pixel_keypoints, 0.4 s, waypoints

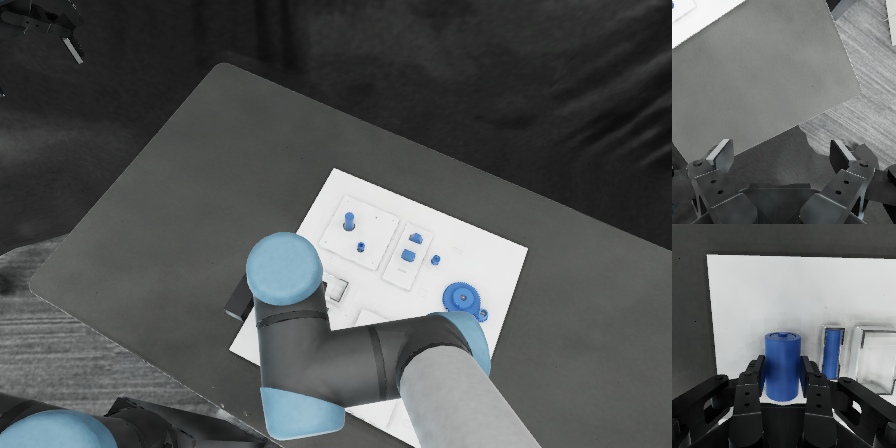R -52 169 724, 0 44 90, 44 -81 39, 31. L -344 -175 531, 0 44 90, -83 50 -25, 85. Camera 766, 0 -43 -90

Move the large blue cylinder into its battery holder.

R460622472464663485470645468 L135137500160301501245246499
